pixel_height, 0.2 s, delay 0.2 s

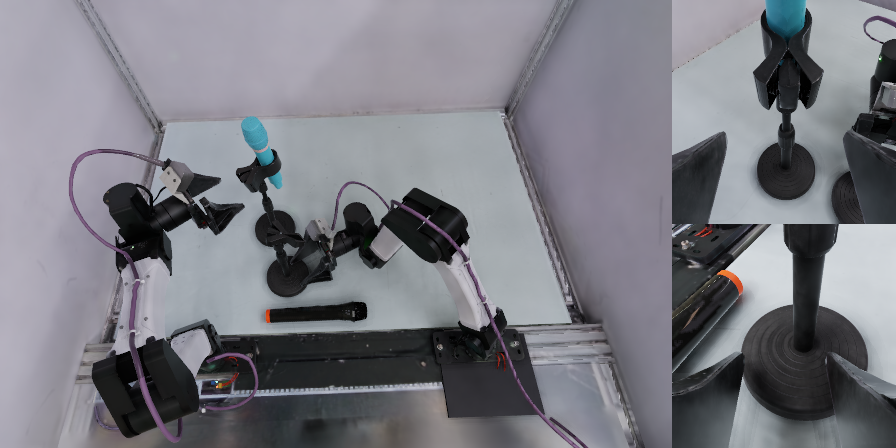R -104 896 373, -89 6 -45, -45 4 89, 62. L -243 681 463, 75 6 66, 66 -2 -75, 85. Camera 937, -1 87 49, 100 1 0

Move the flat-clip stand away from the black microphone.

R287269050501502502499 L226193256500500500501
